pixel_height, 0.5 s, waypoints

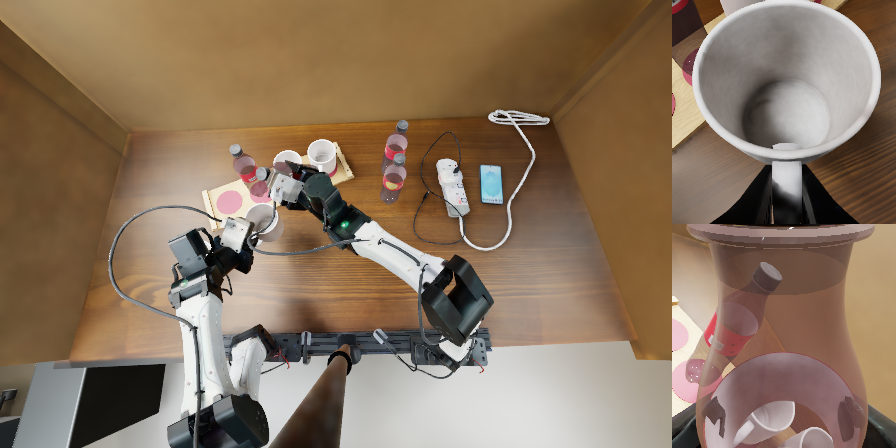R -152 623 364, -67 23 70, 48 -59 65, 59. L -247 716 219, 31 69 66, 91 -2 -41, 13. Camera 879, -3 94 34, 100 4 0

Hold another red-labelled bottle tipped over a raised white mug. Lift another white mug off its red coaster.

R284176250449517553458 L233256113498475501487
